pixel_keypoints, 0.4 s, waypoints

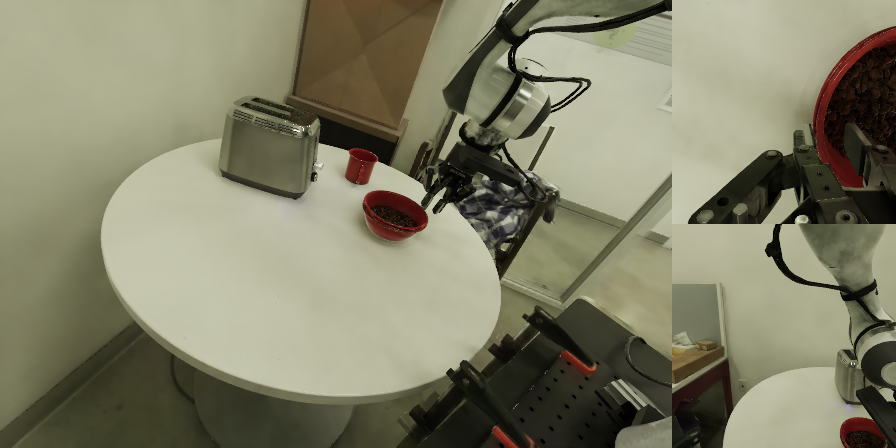R 230 -42 807, -42 76 50, -91 -34 -25, 28. Camera 455, 23 -80 -56

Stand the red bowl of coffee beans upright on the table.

R621422513598486513585478515
